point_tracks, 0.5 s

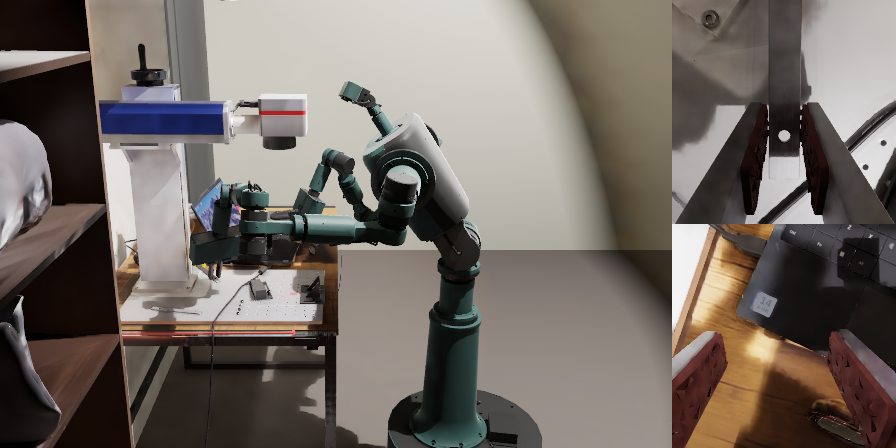R -129 38 2124, -39 91 15, -33 -29 90, 44. L -343 141 1856, -20 79 58, 82 -19 54, 14. Base. Head 17 64. Camera 855, 0 -94 -34
0: (310.2, 201.9, 2.106)
1: (298.7, 239.0, 2.095)
2: (293.1, 232.8, 2.153)
10: (218.7, 241.0, 1.787)
11: (220.1, 272.6, 1.865)
12: (209.0, 275.4, 1.847)
base: (0.000, 0.000, 0.000)
head: (0.300, 1.119)

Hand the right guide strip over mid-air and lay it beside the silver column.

0: (310.1, 201.8, 2.106)
1: (298.6, 238.9, 2.096)
2: (293.0, 232.6, 2.153)
10: (210.0, 245.9, 1.767)
11: (200.4, 280.6, 1.825)
12: (196.7, 283.4, 1.807)
head: (0.299, 1.118)
